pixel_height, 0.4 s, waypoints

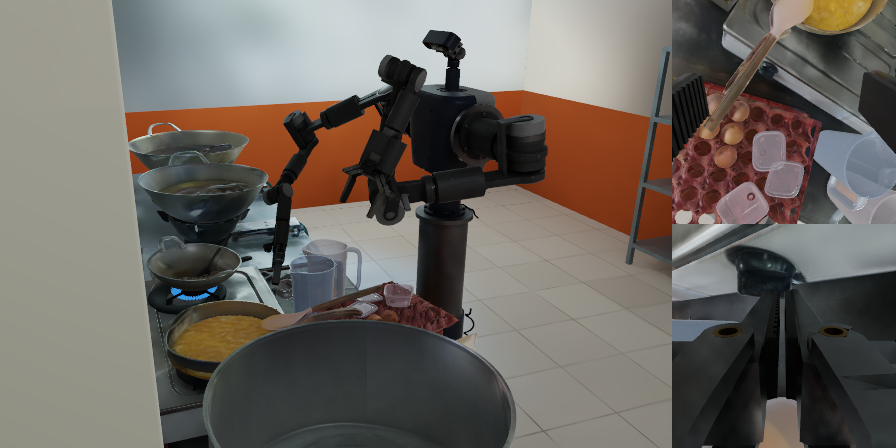R -194 856 1819, -6 68 -73, -25 70 67, 3. L 46 474 1396, -42 89 -15, -75 -25 61, 75. Camera 950, 0 34 94, 100 0 0

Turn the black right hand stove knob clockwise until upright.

R276284082500500500502 L355210476
